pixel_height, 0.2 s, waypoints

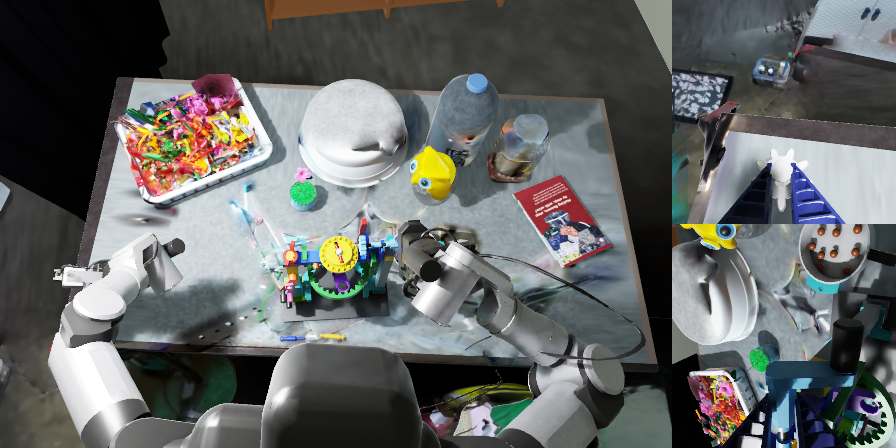R 150 1012 401, -8 82 57, 6 57 -82, 18. L -570 1219 346, -78 62 -8, -10 -1 99, 14. Camera 1326, 2 91 40, 100 -2 0

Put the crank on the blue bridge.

R398246308500500500485 L086296108500500500486
